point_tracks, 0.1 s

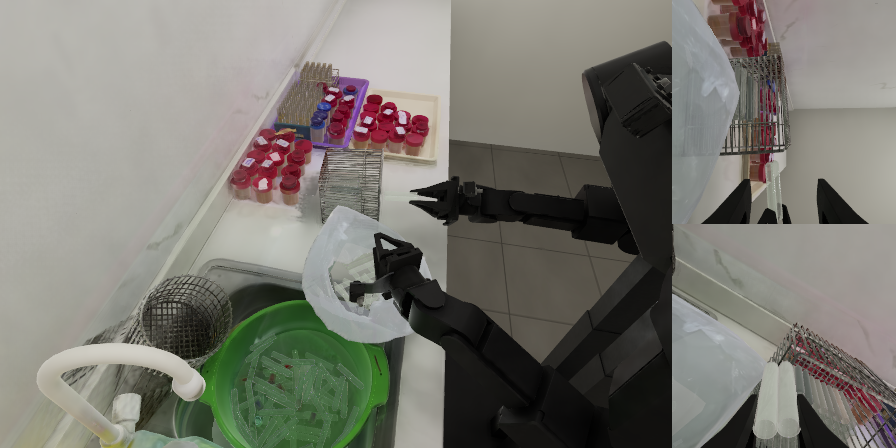R 178 -60 892, -99 -11 -5, 9 -97 23, 21. L 83 39 759, -40 -61 69, 1 -76 -66, 34. Camera 749, 0 -69 -73
0: (466.8, 203.1, 0.898)
1: (414.4, 205.9, 0.888)
2: (415.3, 188.7, 0.897)
10: (412.4, 289.5, 0.676)
11: (380.5, 234.1, 0.741)
12: (378.1, 254.4, 0.776)

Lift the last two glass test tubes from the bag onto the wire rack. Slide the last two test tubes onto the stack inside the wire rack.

0: (467.9, 196.4, 0.943)
1: (418.1, 196.4, 0.932)
2: (417.9, 184.7, 0.949)
10: (413.8, 289.6, 0.675)
11: (381.5, 233.9, 0.739)
12: (379.4, 254.7, 0.776)
